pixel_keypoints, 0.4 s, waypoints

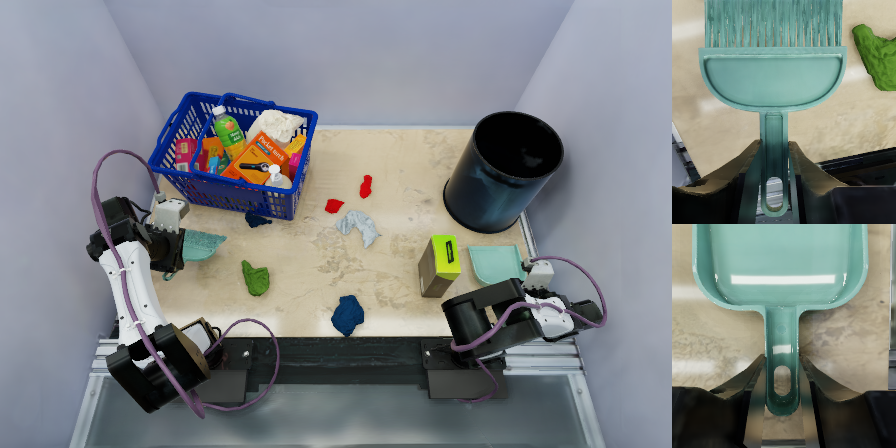R 446 192 964, -1 -31 95, 100 -1 1, 26. L -379 90 887, 9 7 99, 98 19 -10, 21. Camera 978, 1 -48 -88

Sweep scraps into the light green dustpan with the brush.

R696651500656612499689611500 L316555529347546528340544524
